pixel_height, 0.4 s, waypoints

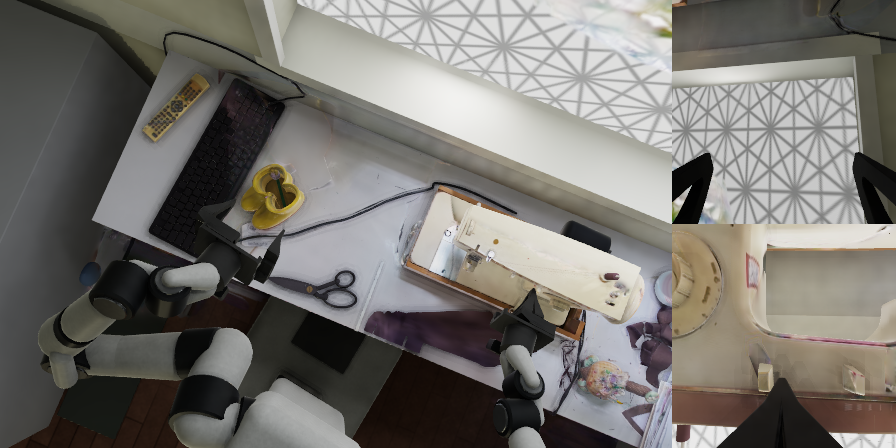R 386 1104 -38, 41 49 77, -89 2 46, 0. L -123 900 86, 42 62 66, -85 0 53, 89. Camera 1349, 1 100 9, 100 -1 0

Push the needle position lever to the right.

R531294243500498501500 L255221449500500500499
